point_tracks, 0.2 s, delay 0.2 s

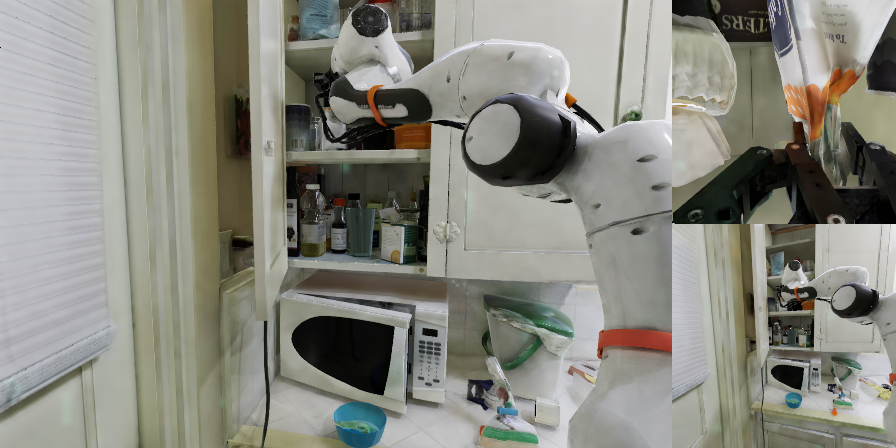R -5 -360 1003, -19 4 98, -98 1 -19, 31. Camera 568, 1 -99 -11
0: (343.4, 73.7, 0.885)
1: (343.2, 93.6, 1.008)
2: (324.9, 92.5, 0.998)

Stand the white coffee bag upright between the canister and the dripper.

0: (343.5, 73.7, 0.886)
1: (338.8, 93.4, 1.006)
2: (329.4, 92.8, 1.001)
